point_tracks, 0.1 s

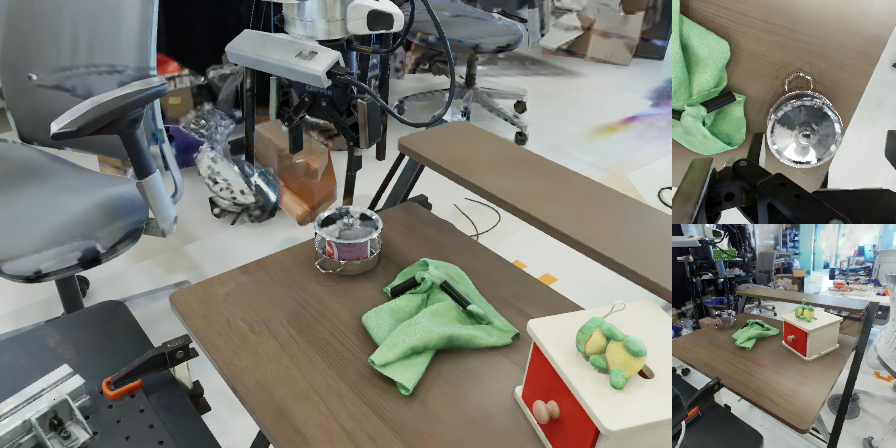R -14 -79 810, 0 84 54, -81 -32 49, 88. Camera 553, 0 -84 -54
0: (323.8, 71.7, 0.745)
1: (359.9, 174.2, 0.783)
2: (292.0, 151.5, 0.836)

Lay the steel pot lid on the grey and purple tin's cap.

done
